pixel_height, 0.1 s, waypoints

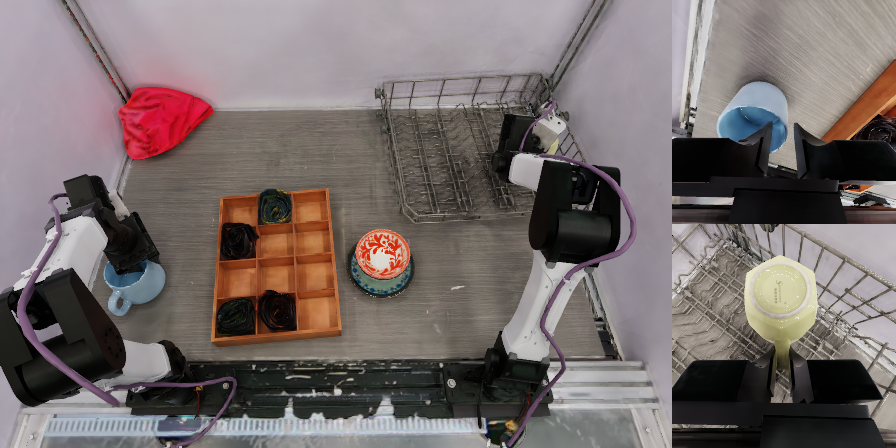R 445 796 614, 63 55 54, 65 0 -76, 13. L -420 780 357, -13 94 32, 85 -6 52, 30. Camera 855, -1 87 50, 100 2 0

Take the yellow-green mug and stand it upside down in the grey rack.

R520165058501500499487 L147260075500501500500
